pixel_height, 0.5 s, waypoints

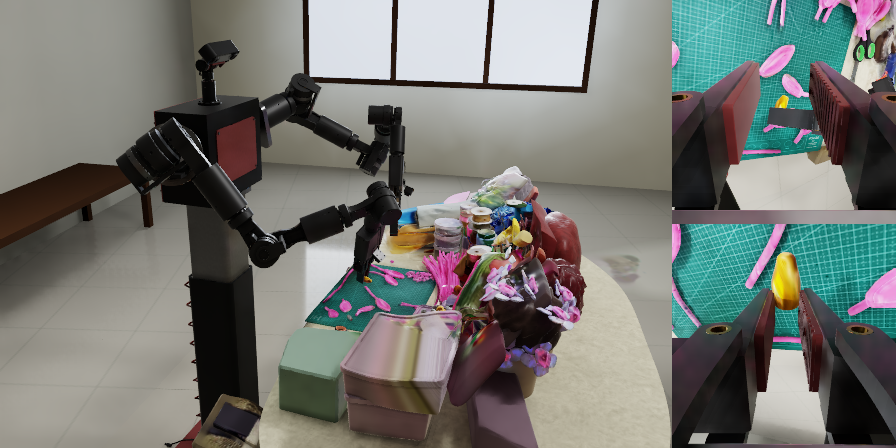R 79 807 1766, -8 88 48, -57 35 -74, 14. L 173 685 1828, -6 86 -51, -11 -52 -85, 31. Camera 888, 0 34 94, 100 0 0

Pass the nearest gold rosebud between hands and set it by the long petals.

R368269117533475467498 L394230203500500500501
